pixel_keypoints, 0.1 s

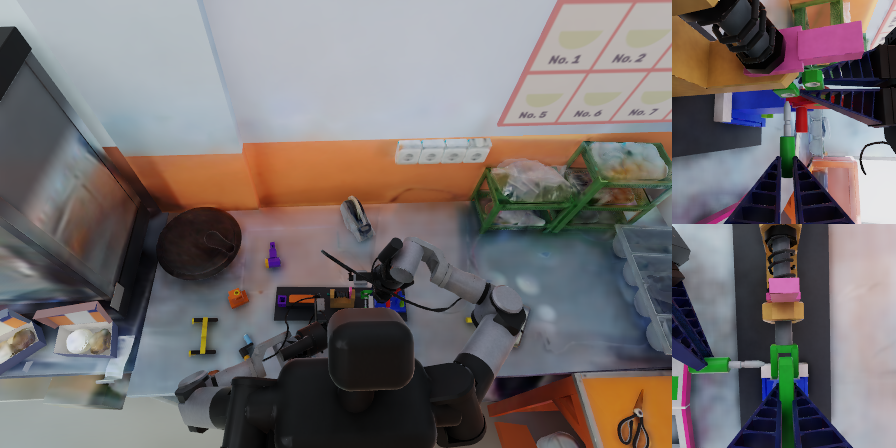R 119 232 1279, -35 49 80, 1 -85 52, 10. L 89 298 1255, 82 -34 47, 26 -51 -82, 11. Camera 1320, 1 -53 -85

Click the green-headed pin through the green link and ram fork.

R552584502537608504537599500 L497660500527633504526636496
